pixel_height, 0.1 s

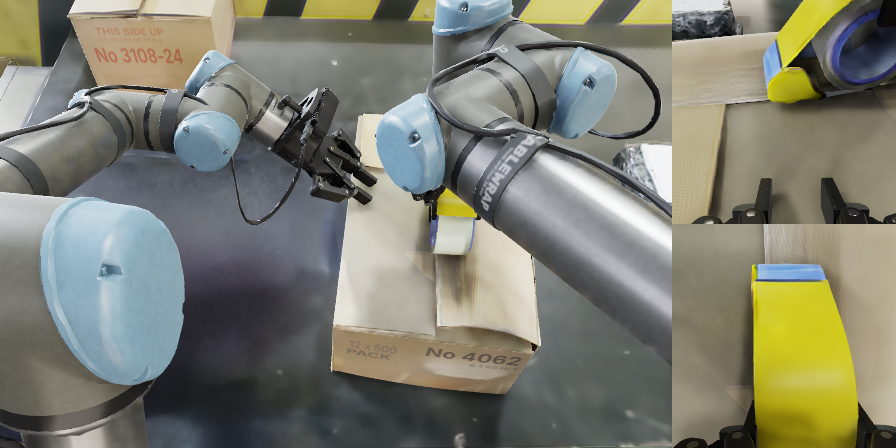R 191 596 469, 16 99 -7, 98 -16 -10, 56. L 71 675 574, 80 57 -20, -24 0 -97, 36. Camera 855, 3 80 60, 100 -3 0

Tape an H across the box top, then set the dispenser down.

R457221258498501500460 L366189180500500500501
